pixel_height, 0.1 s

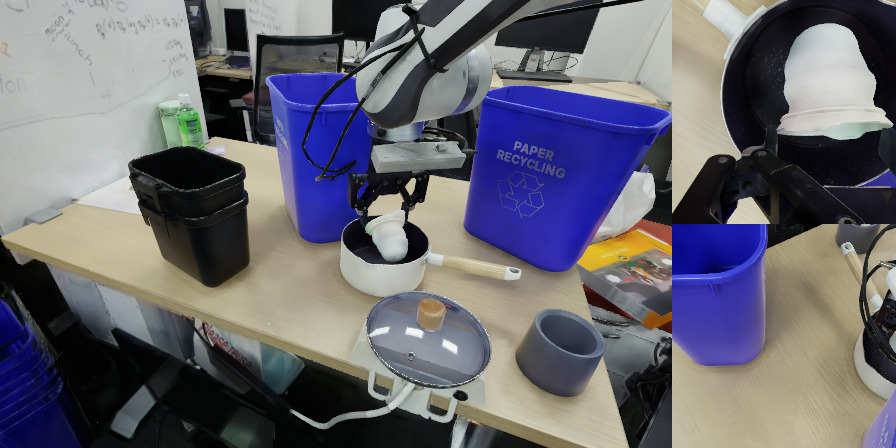R 100 355 564, 0 100 0, -98 0 -21, 75. Camera 459, 1 54 84, 100 -3 0

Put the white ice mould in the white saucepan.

R382235074500500501490
